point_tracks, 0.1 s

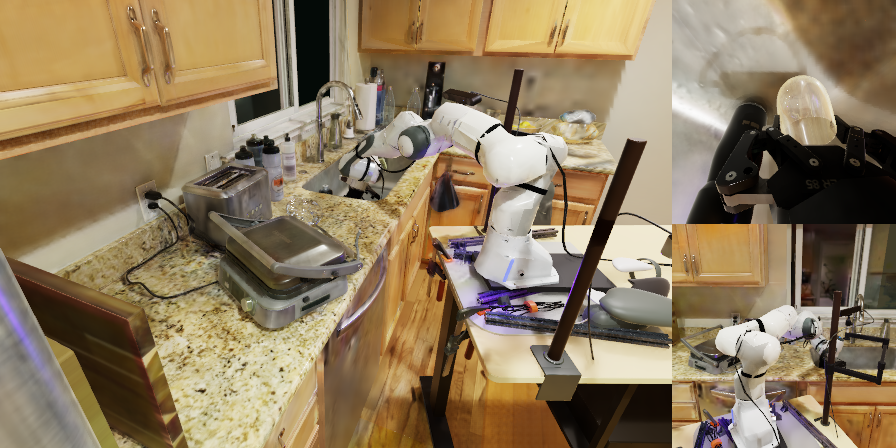R 40 -16 1699, -32 88 34, 36 44 -82, 70. Camera 639, 0 -88 -48
0: (353.6, 196.7, 1.658)
1: (341.1, 216.3, 1.736)
2: (348.5, 224.9, 1.661)

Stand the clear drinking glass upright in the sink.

0: (353.9, 197.2, 1.658)
1: (340.9, 216.2, 1.741)
2: (349.4, 226.1, 1.655)
